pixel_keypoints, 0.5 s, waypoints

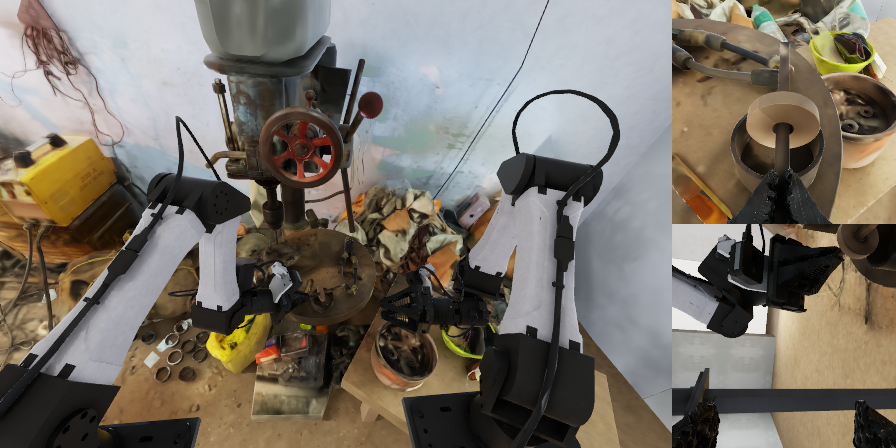R 110 186 566, -98 2 17, 14 66 74, 61. L -81 192 672, 82 9 56, 41 60 -69, 6. Camera 915, 6 -76 -65

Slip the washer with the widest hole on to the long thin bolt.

R608630500550614495550639504 L425620517471618519468610511
